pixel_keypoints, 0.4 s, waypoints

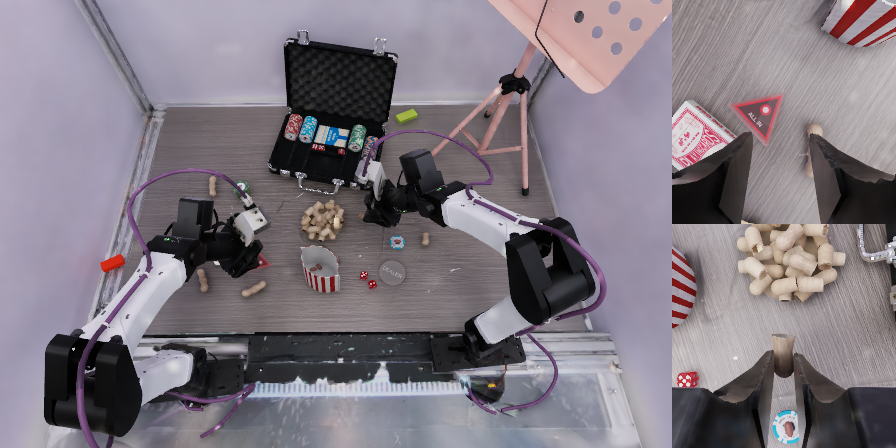R 74 -22 972, -75 8 65, 31 -83 46, 16. L -190 69 930, 58 0 82, 55 73 -39, 44. Camera 955, 0 -47 -88

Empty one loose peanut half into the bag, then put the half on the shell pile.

R571486466520509453522492451 L363589498415603495402566500
